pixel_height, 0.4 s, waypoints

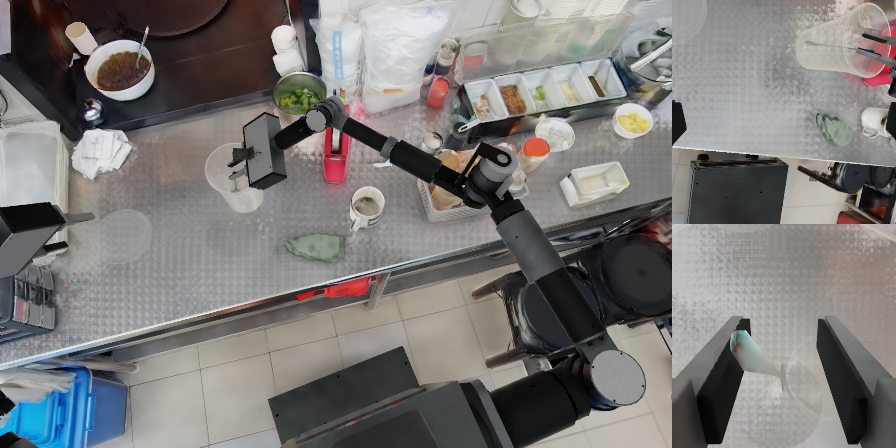R -253 980 515, -74 67 -5, -15 -10 98, 26. L -481 771 279, 30 83 48, 73 -52 44, 82. Base. Camera 1157, 0 93 36, 100 0 0

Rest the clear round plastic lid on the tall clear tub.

R231167197500499499501 L073232386501501501500
